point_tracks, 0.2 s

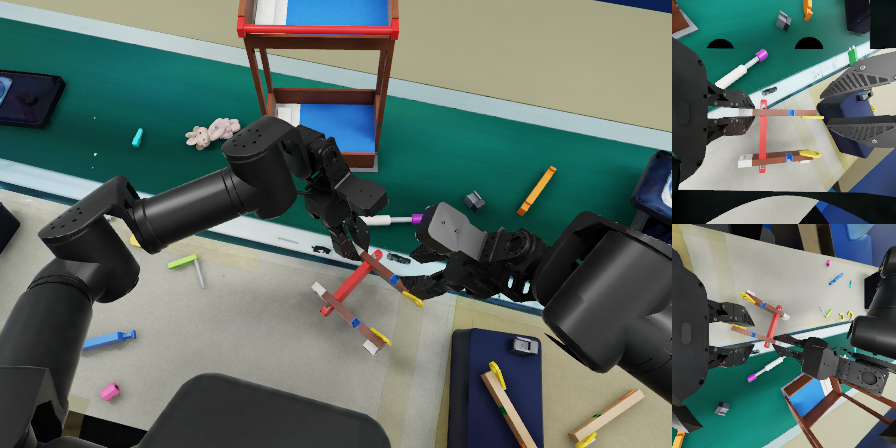R 129 74 737, -42 15 90, 41 -85 33, 37. L 41 50 867, 32 62 72, -68 67 -28, 14. Camera 881, 0 -39 -92
0: (464.5, 264.5, 0.629)
1: (408.8, 285.4, 0.728)
2: (421.1, 254.3, 0.747)
10: (337.7, 209.7, 0.781)
11: (351.2, 256.3, 0.862)
12: (363.2, 244.0, 0.871)

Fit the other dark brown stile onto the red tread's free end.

0: (489.6, 264.3, 0.632)
1: (435.5, 287.5, 0.733)
2: (443.3, 254.1, 0.750)
10: (334.4, 207.7, 0.774)
11: (346.5, 251.9, 0.860)
12: (354.7, 245.7, 0.864)
